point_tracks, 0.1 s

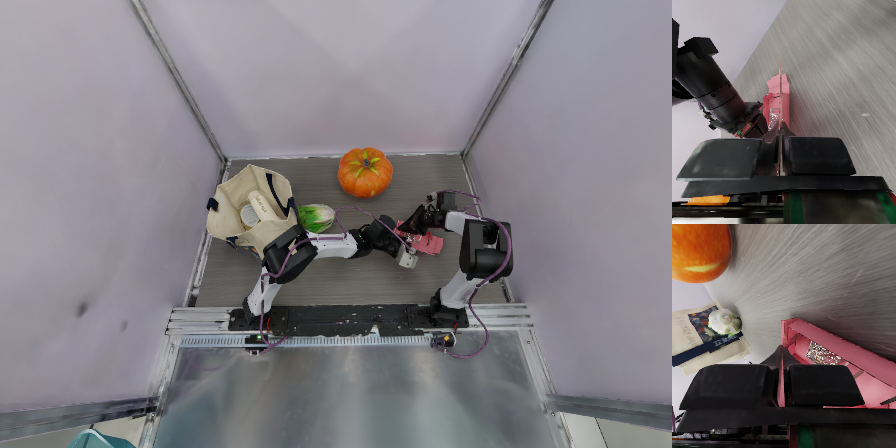R 259 13 1037, -56 -2 83, 65 61 45, 1. L 261 76 951, 90 20 38, -29 93 21, 1. Camera 951, -3 -50 -87
0: (427.6, 228.2, 0.937)
1: (400.3, 225.7, 1.032)
2: (403.2, 228.9, 1.041)
10: (380.4, 239.1, 0.906)
11: (407.3, 247.8, 0.954)
12: (409.4, 242.4, 0.949)

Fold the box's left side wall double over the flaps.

0: (428.1, 227.4, 0.933)
1: (401.1, 225.1, 1.030)
2: (404.0, 228.2, 1.039)
10: (380.1, 238.5, 0.906)
11: (406.6, 246.6, 0.956)
12: (408.5, 241.5, 0.952)
